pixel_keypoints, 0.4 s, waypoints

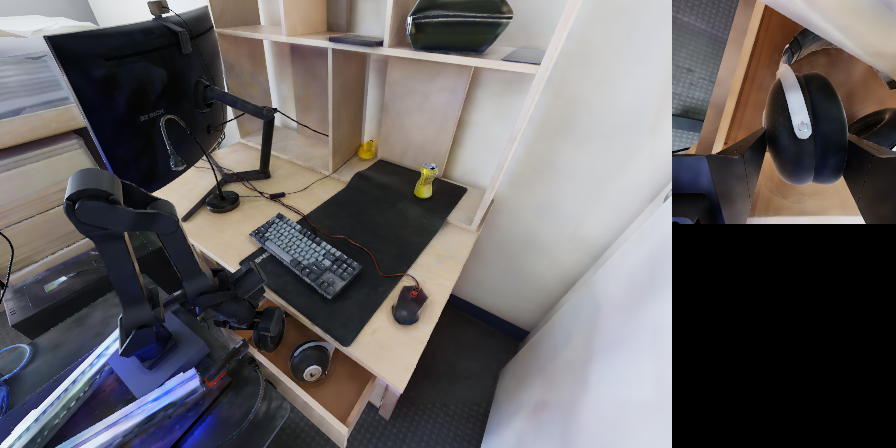R -192 275 725, 35 62 70, 91 -4 -41, 49. Camera 618, 0 -76 -65

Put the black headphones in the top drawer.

R401629500414653506441658493
